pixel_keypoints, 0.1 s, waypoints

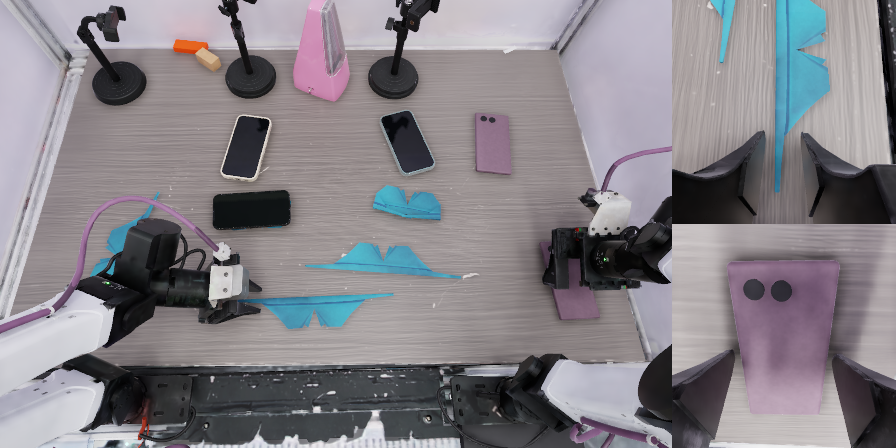R 424 94 715, -5 4 100, 100 -2 5, 85. L -138 127 674, 87 16 48, 5 92 -40, 32. Camera 709, 1 -38 -92

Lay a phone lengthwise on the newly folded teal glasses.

R783586508712578507754576506 L345603499418633500419588500
